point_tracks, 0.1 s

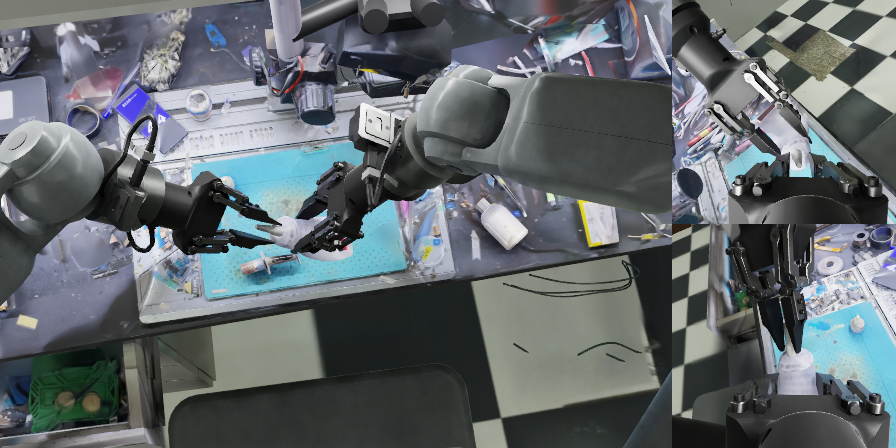R -44 12 1139, -57 38 73, 6 -87 50, 41. L -77 9 1116, 73 20 66, -38 91 14, 23. Camera 1209, 0 -25 -97
0: (357.5, 193.5, 1.051)
1: (297.0, 256.7, 1.123)
2: (300.8, 212.3, 1.154)
10: (185.0, 209.7, 1.037)
11: (263.2, 248.4, 1.119)
12: (277.0, 214.8, 1.113)

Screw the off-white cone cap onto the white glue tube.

0: (357.6, 193.6, 1.051)
1: (298.5, 241.8, 1.134)
2: (299.7, 227.2, 1.144)
10: (183.6, 209.2, 1.036)
11: (262.6, 247.5, 1.117)
12: (276.4, 213.1, 1.110)
